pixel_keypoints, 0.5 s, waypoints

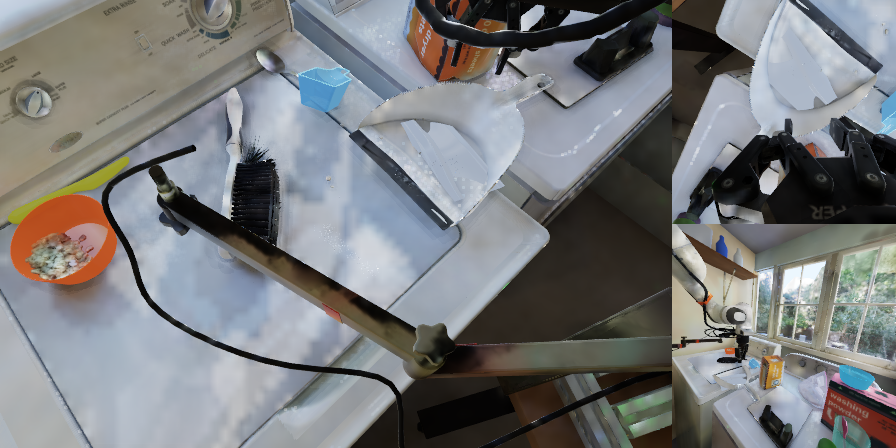R 174 -202 529, 1 45 89, -96 -24 13, 46. Camera 533, 0 -46 -89

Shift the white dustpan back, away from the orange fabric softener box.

R738118554716262528670220555
